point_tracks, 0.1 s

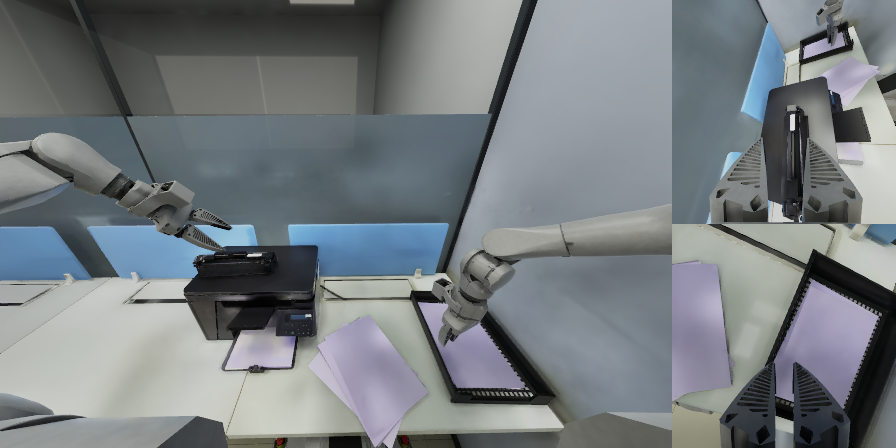R 368 382 622, 6 84 54, 92 -25 28, 31. L -358 44 597, 49 50 72, 10 79 -61, 73. Base. Camera 714, 0 -89 -46
0: (457.6, 319.2, 0.556)
1: (441.3, 342.9, 0.614)
2: (452.9, 336.3, 0.629)
10: (183.0, 218.1, 0.511)
11: (219.3, 250.6, 0.569)
12: (227.2, 226.1, 0.626)
base: (0.000, 0.000, 0.000)

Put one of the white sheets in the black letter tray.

0: (443.0, 321.3, 0.556)
1: (426.8, 346.0, 0.610)
2: (438.3, 337.5, 0.631)
10: (183.0, 218.0, 0.511)
11: (219.3, 250.5, 0.569)
12: (227.2, 226.1, 0.626)
